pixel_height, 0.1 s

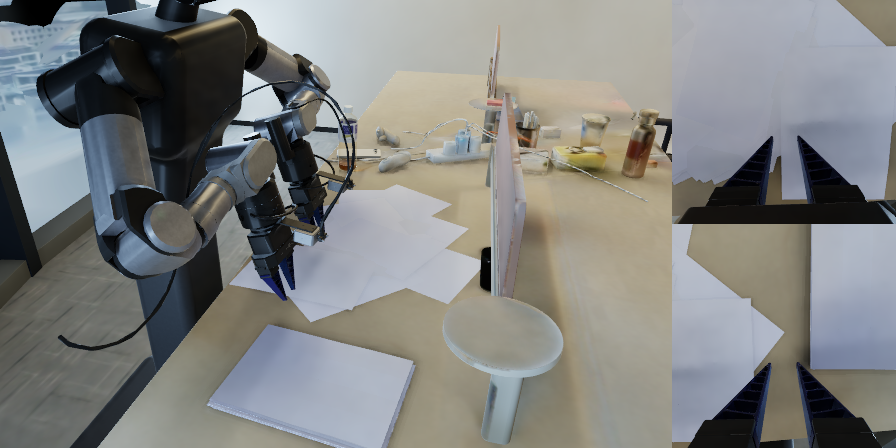R -98 627 890, 33 94 -11, -35 1 -94, 38. L -41 641 1151, 32 94 -11, -33 0 -94, 38. Camera 694, 0 47 88, 100 0 0

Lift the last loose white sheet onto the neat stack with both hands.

R289280056500499500501 L320234054500500500501
